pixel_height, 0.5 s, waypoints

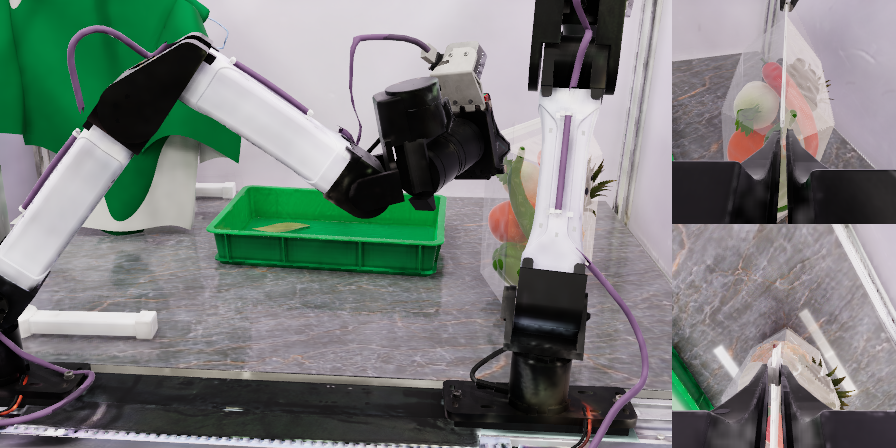R 368 224 1154, 32 82 46, 79 3 -61, 8. L 207 243 949, 58 -15 80, 78 -18 -60, 2. Camera 489, 0 35 94, 100 0 0

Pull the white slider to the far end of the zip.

R583096267503501497492 L502145246499500499498
